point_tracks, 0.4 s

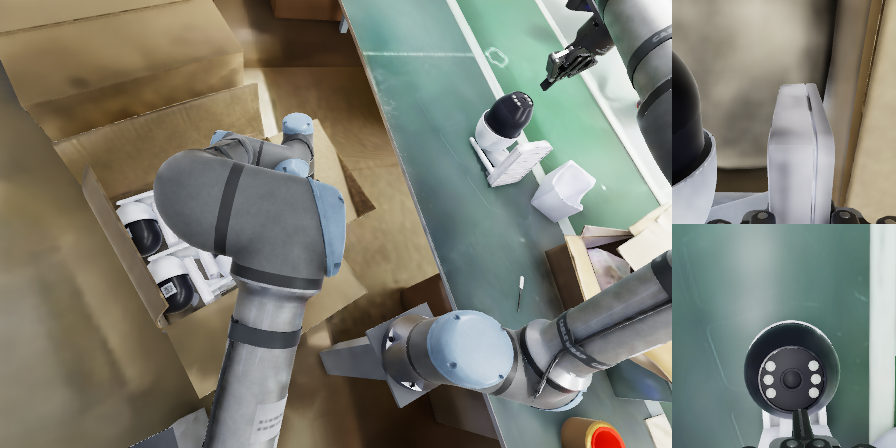R 492 -327 808, -24 37 90, 94 -14 31, 0. L -102 -45 1075, -3 63 77, 80 -45 40, 25. Camera 727, 24 -37 -90
0: (593.4, 40.6, 0.700)
1: (543.3, 84.1, 0.804)
2: (549.8, 84.0, 0.811)
10: (301.4, 181.5, 0.982)
11: (309.3, 206.5, 1.084)
12: (297.1, 212.8, 1.066)

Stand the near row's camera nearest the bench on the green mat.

10: (303.2, 173.5, 0.947)
11: (307.7, 201.7, 1.044)
12: (302.1, 204.6, 1.036)
